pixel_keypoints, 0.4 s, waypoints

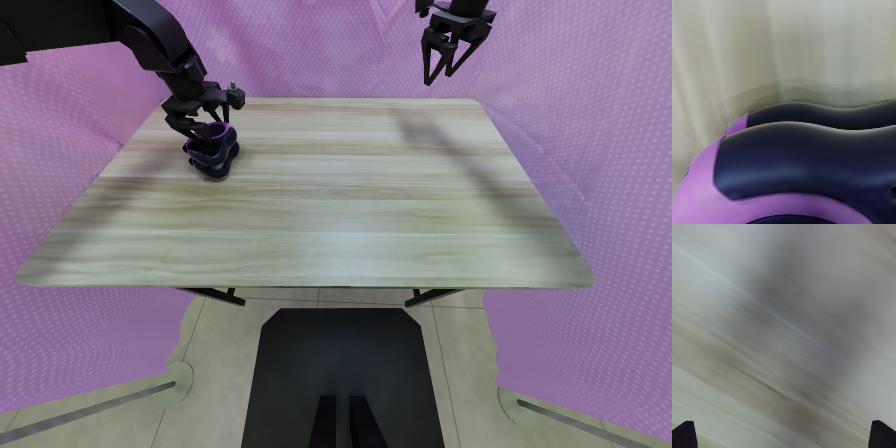R 224 -323 405, -1 50 87, 81 -50 30, 67. L -278 -206 439, 0 50 87, -15 86 -50, 76. Base. Camera 327, 0 -50 -87

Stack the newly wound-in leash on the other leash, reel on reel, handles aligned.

R639147500 L342279498375381522385360477 B500500500
